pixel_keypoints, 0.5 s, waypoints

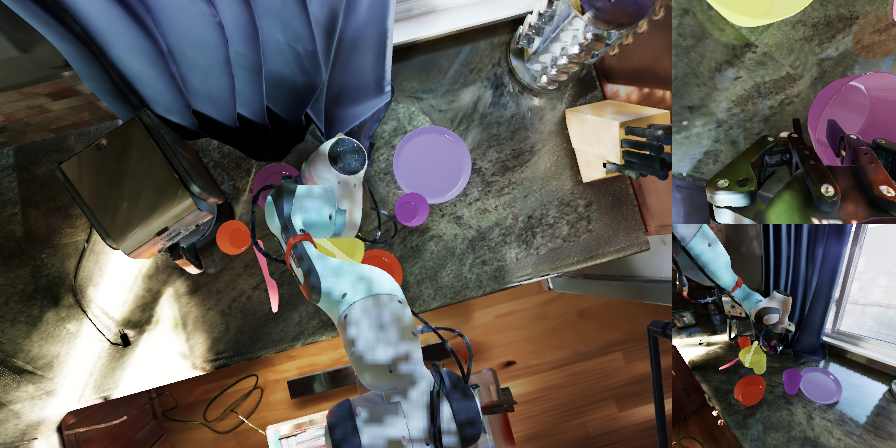R -73 -84 1265, -27 9 96, -96 4 -27, 32. Camera 1300, 0 -7 -100

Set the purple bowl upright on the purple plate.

R479433500471444497463445504
